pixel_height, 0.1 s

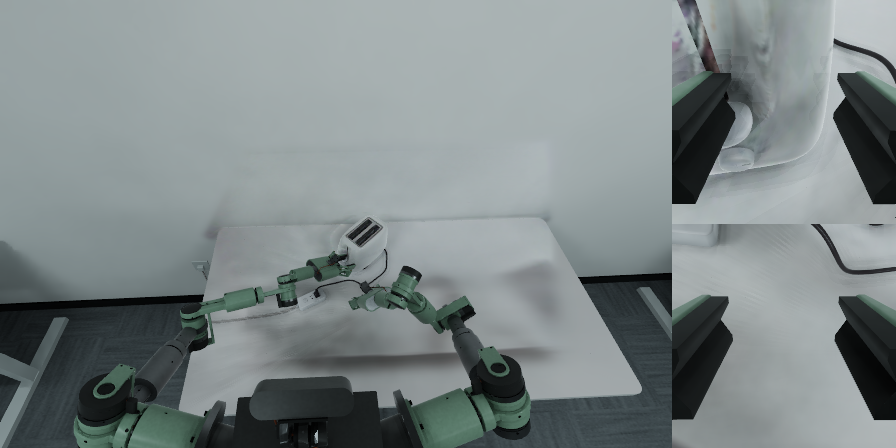R 111 1082 561, -19 85 49, 86 -10 50, 48. L 70 1170 764, 69 49 53, 60 2 -80, 45. Camera 1272, 1 77 64, 100 -2 0

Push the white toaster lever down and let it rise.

R361297188500499501502 L348261112499499500499
